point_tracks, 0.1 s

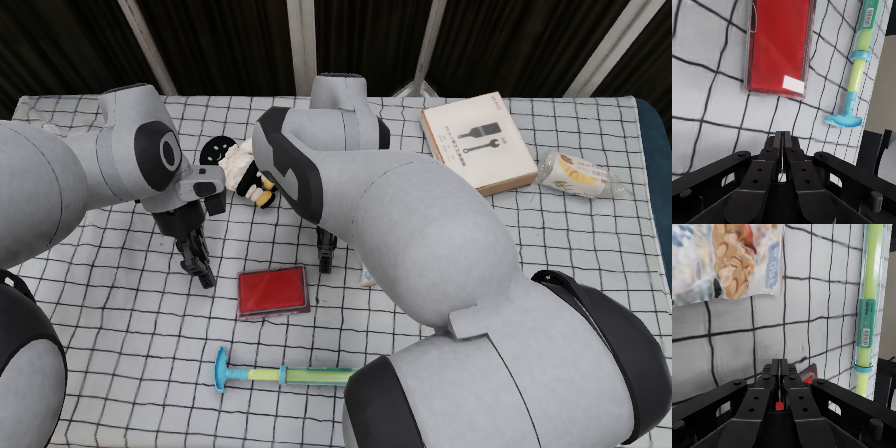R -18 71 823, -8 87 49, -7 48 -87, 1. L -224 92 792, 20 84 50, 19 47 -86, 1. Camera 823, 1 -38 -93
0: (330.4, 203.8, 0.765)
1: (326.3, 259.9, 0.833)
2: (325.3, 266.5, 0.814)
10: (180.9, 218.3, 0.732)
11: (206.1, 280.7, 0.782)
12: (206.8, 273.7, 0.801)

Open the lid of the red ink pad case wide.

0: (325.0, 204.1, 0.768)
1: (318.2, 260.7, 0.833)
2: (317.2, 266.8, 0.815)
10: (193.1, 215.6, 0.754)
11: (218.3, 276.1, 0.805)
12: (218.5, 269.8, 0.823)
